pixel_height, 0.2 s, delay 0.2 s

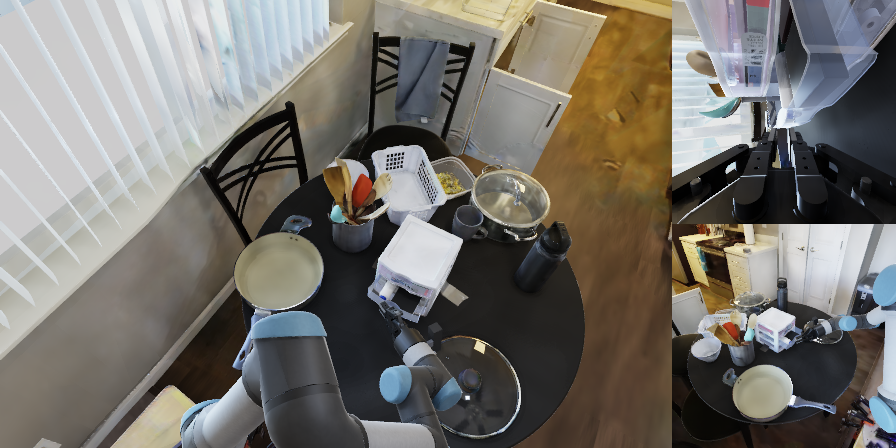R 136 1126 536, -41 25 88, 10 97 -23, 13. Camera 1231, 0 81 59, 100 0 0

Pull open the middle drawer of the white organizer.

R379319109500500499488
